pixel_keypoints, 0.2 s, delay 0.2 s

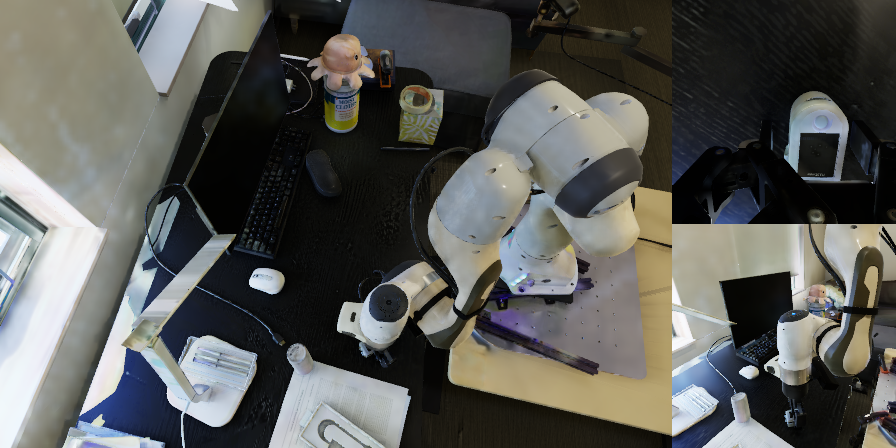R 90 301 1069, 0 47 89, 51 76 -40, 60. Camera 1102, 1 -46 -89

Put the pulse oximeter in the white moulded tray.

R540663498532670490541691506
